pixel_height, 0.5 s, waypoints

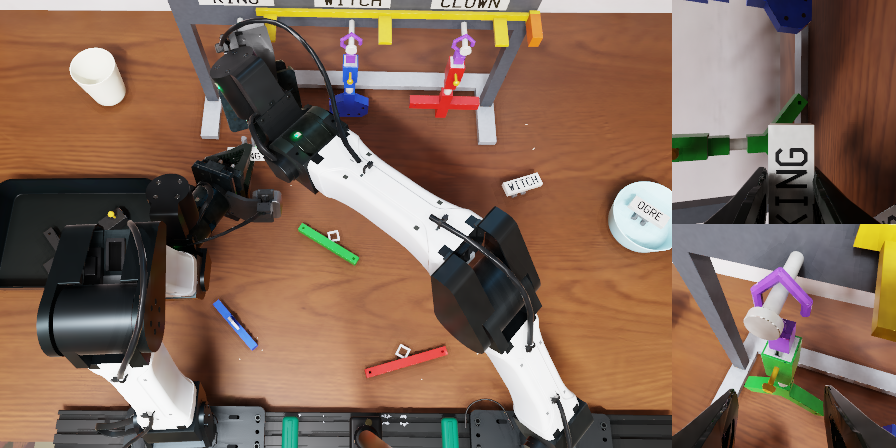R -125 689 475, -29 52 80, 94 2 33, 43. L -144 802 403, 43 26 87, 0 96 -28, 21. Camera 892, 0 94 34, 100 0 0

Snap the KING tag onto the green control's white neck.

R246063173499501499501 L246154092501499500484
